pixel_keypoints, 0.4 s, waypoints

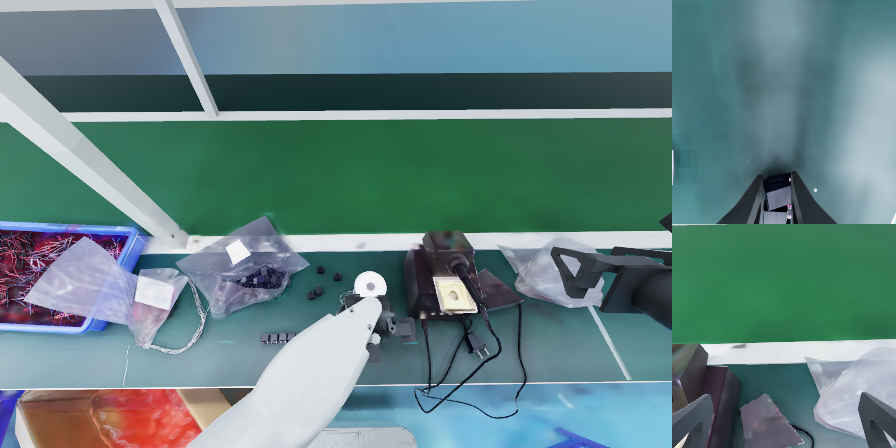R 382 46 384, 1 -39 92, 100 2 0, 89. L 44 244 543, 0 53 85, 2 85 -53, 17. Camera 605, 0 -54 -84

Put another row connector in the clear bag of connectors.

R849630499714545499788546499 L520646416516673440516656425
